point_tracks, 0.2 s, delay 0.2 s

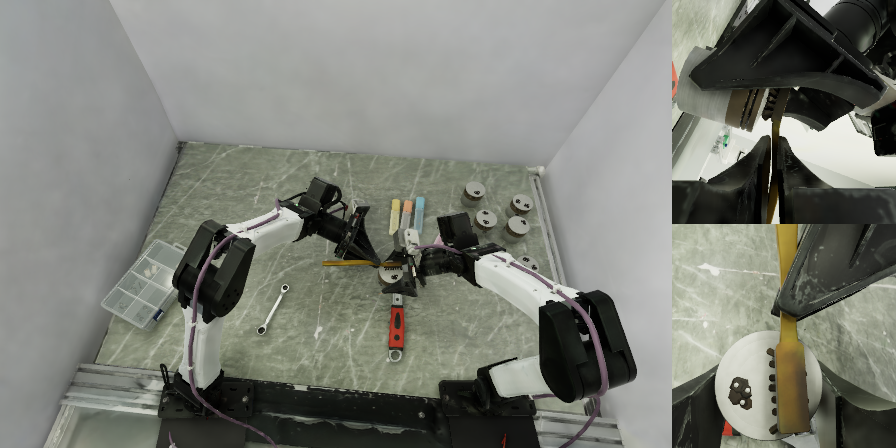R 114 122 860, -93 21 30, -2 -85 52, 56. L 86 79 829, 91 42 0, 31 -68 -66, 6. Camera 901, 0 -53 -85
0: (438.3, 268.1, 0.824)
1: (387.1, 292.5, 0.841)
2: (384.1, 262.1, 0.880)
10: (325.7, 237.0, 0.829)
11: (376.9, 256.0, 0.821)
12: (372.4, 263.3, 0.838)

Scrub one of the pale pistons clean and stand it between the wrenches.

0: (438.2, 267.9, 0.824)
1: (386.1, 283.7, 0.851)
2: (384.7, 269.8, 0.869)
10: (331.8, 236.3, 0.837)
11: (382.2, 253.9, 0.841)
12: (378.5, 259.3, 0.854)
